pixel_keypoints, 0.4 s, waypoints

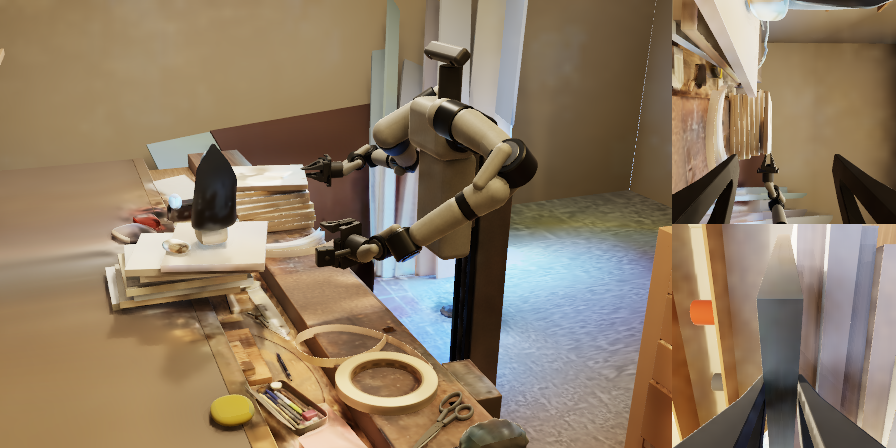R -111 -180 2570, -97 7 -22, 0 94 34, 19. L -26 29 1790, -71 -24 66, 0 -94 -35, 59. Camera 913, 0 -94 -34

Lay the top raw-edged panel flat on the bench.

R503419500469411499469433501 L525538500489493499489543501
